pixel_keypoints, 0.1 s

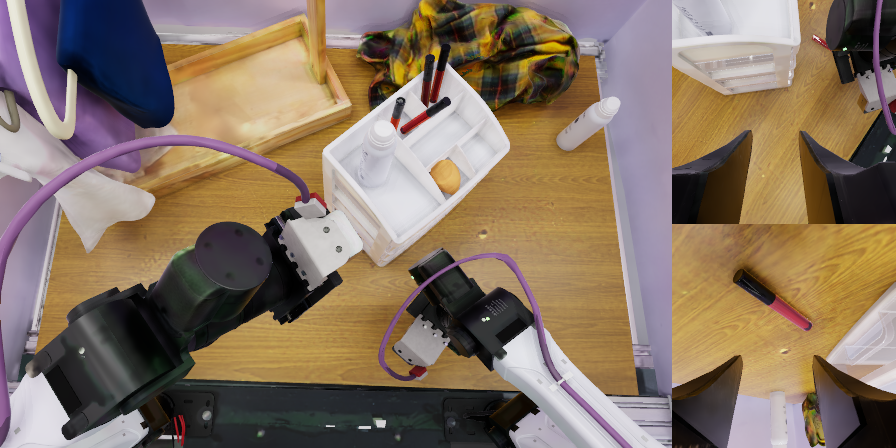R 211 112 747, 7 6 100, -77 -63 9, 57. L -20 45 519, 68 -28 68, 54 82 -20, 39. Camera 826, 1 -24 -97

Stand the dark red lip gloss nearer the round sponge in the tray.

R638610510642629503604584510 L401615499495584500472527499
